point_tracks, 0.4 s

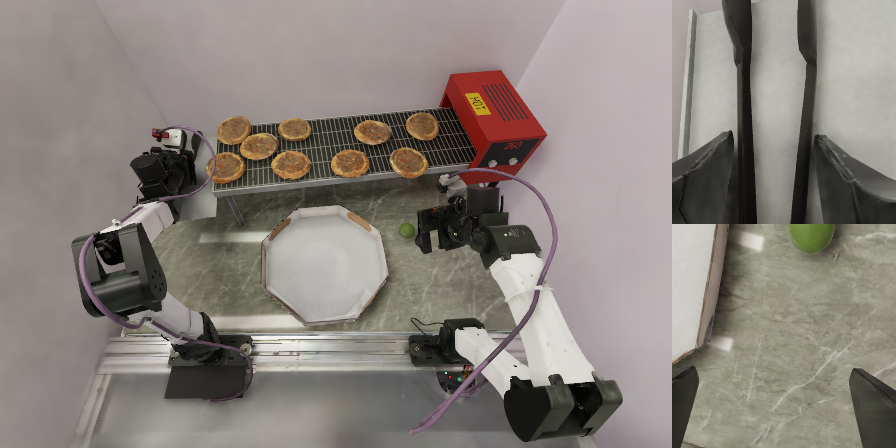R 243 29 753, -27 -14 95, 95 -22 23, 85. L -439 -172 869, -10 -70 71, 98 6 19, 46. Camera 856, 1 -51 -86
0: (466.0, 245.8, 0.638)
1: (414.7, 240.5, 0.741)
2: (451.6, 230.8, 0.765)
10: (171.7, 190.1, 0.784)
11: (195.9, 165.3, 0.876)
12: (171.2, 163.1, 0.863)

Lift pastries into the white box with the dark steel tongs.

0: (466.0, 245.7, 0.638)
1: (414.7, 240.5, 0.741)
2: (451.6, 230.7, 0.765)
10: (171.2, 189.7, 0.783)
11: (192.3, 163.9, 0.871)
12: (173.2, 163.5, 0.864)
